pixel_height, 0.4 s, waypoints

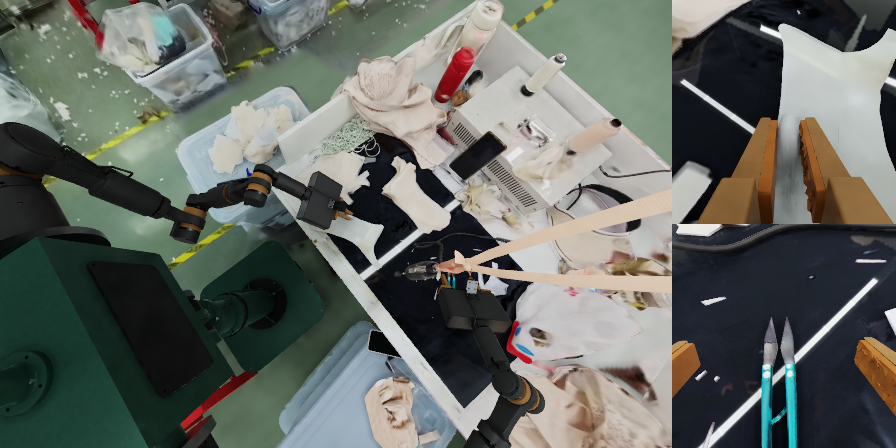R 351 734 -1, 7 71 70, 100 0 -10, 72. L 36 735 194, 78 58 -24, -30 0 -96, 9. Camera 1228, 0 98 22, 100 0 0

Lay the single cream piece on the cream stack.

R458280494500500500499 L351214497500500498491
